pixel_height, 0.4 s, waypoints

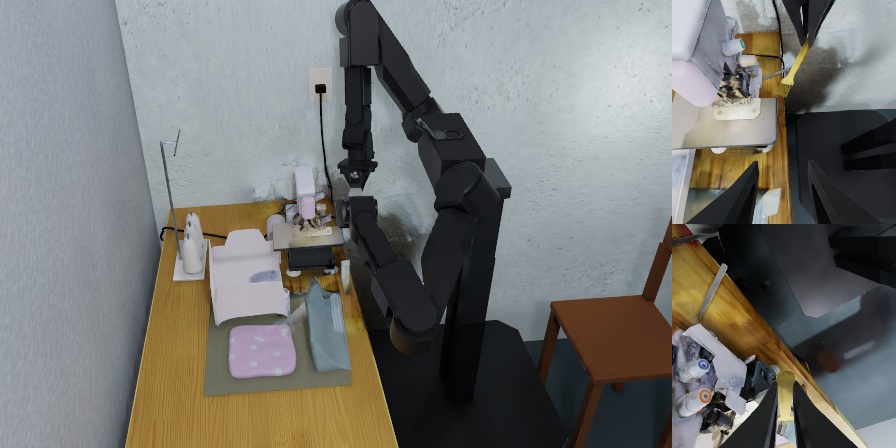R 64 1016 1647, 2 98 -20, 91 -10 -39, 11. L 44 963 1438, -9 66 75, 100 2 10, 38. Camera 1188, 0 56 83, 100 0 0

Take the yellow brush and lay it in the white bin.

R355200184489478509489 L352220214494516497502
